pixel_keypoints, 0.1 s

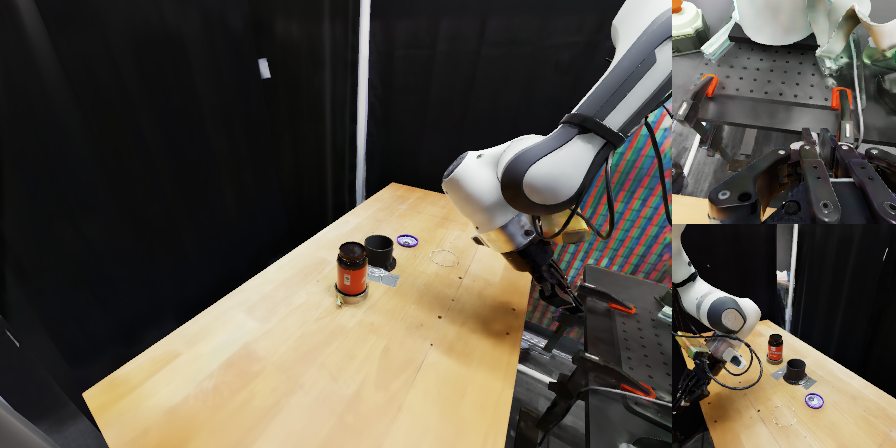R 444 152 509, 67 75 3, -49 47 -73, 10. Camera 478, -1 -87 -50

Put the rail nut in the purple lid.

R662490597695559581694566601
